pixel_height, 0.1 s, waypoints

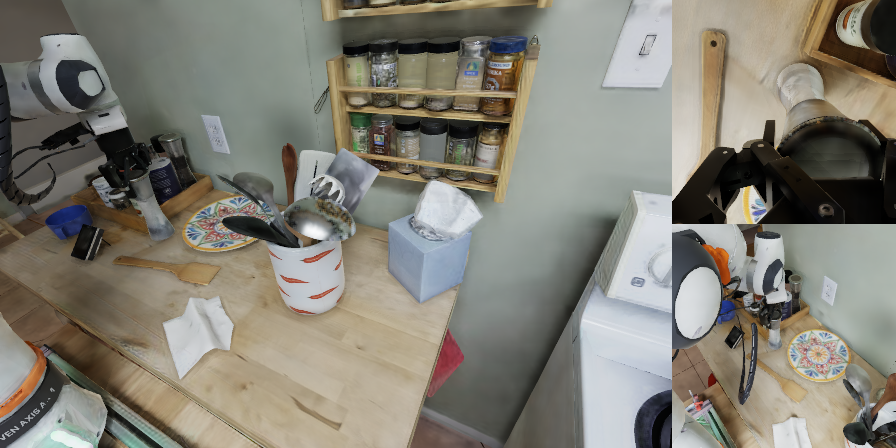R -540 379 733, 0 100 0, 12 0 99, 65. Camera 530, -5 59 81, 100 9 0

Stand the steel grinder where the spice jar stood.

R140188151500500500460
